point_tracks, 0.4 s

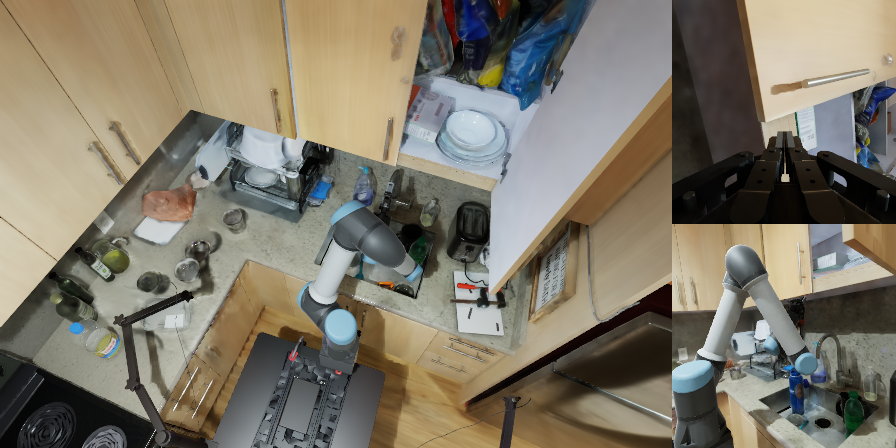R 204 -139 1481, 24 -95 -19, -12 17 -98, 1. Camera 1876, 0 -54 -84
0: (381.7, 217.5, 1.504)
1: (389.9, 187.0, 1.491)
2: (390.0, 187.5, 1.471)

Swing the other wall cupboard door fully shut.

0: (415.0, 242.3, 1.517)
1: (425.8, 213.3, 1.490)
2: (426.2, 214.5, 1.471)
